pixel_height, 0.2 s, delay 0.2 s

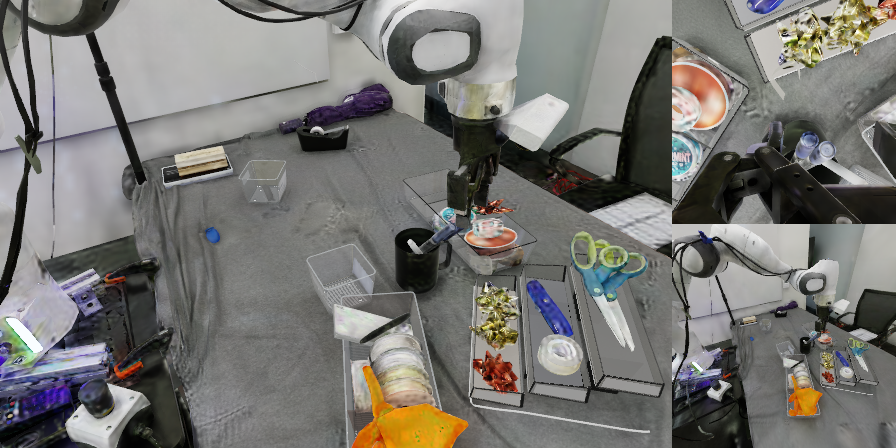R 189 417 618, 4 100 -3, -59 0 -81, 65. Camera 618, -4 57 82, 100 7 0

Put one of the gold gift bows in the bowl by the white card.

R503270101501477502501
